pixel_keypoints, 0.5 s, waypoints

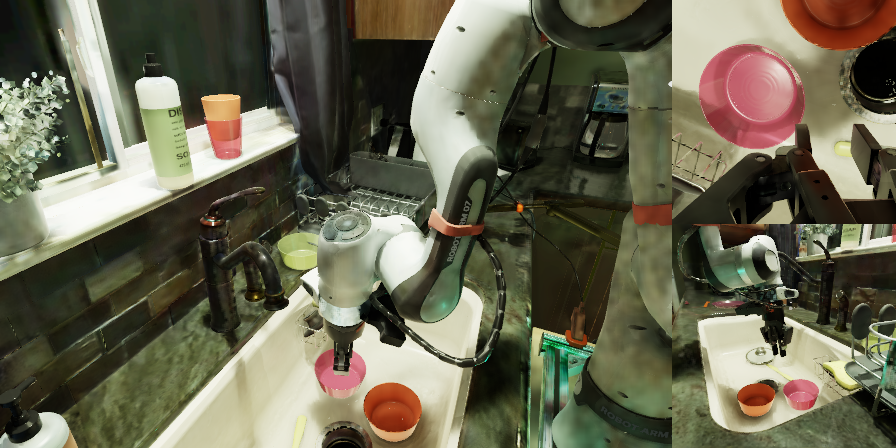R 15 271 761, 0 78 62, -10 62 -78, 33. Camera 521, 0 -90 -45

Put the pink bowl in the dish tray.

R502716621503738612501770627
